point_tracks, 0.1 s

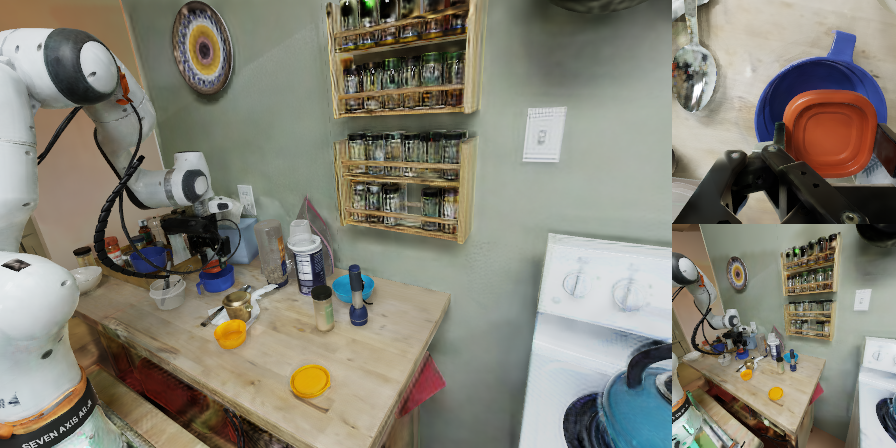R -374 126 1056, 8 93 36, -92 -7 39, 65. Camera 540, -8 -93 -36
0: (205.8, 228.7, 1.013)
1: (225.5, 266.4, 1.040)
2: (203.7, 263.3, 1.073)

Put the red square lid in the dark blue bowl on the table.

0: (207.1, 232.6, 1.016)
1: (221.5, 269.3, 1.050)
2: (209.8, 267.6, 1.068)
